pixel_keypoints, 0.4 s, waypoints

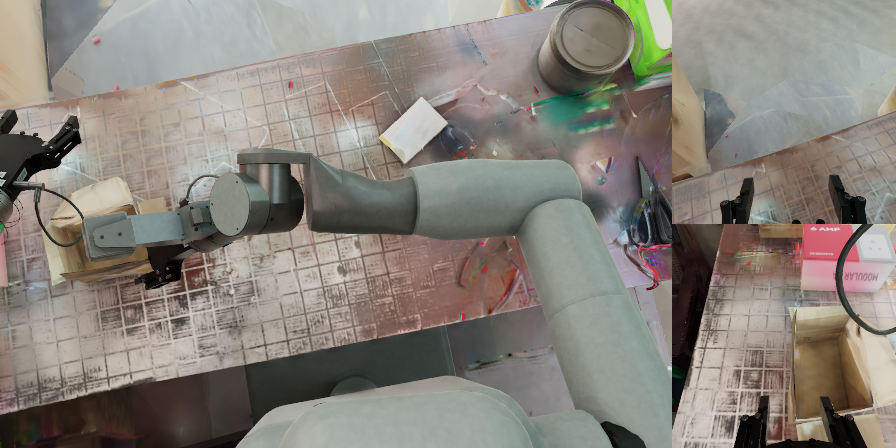R -263 48 858, -69 28 67, -22 -96 18, 47. L -365 -125 788, 9 -70 70, 99 10 -3, 70. Camera 961, 0 -17 -98

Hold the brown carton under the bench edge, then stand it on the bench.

R346522532304579532298536526
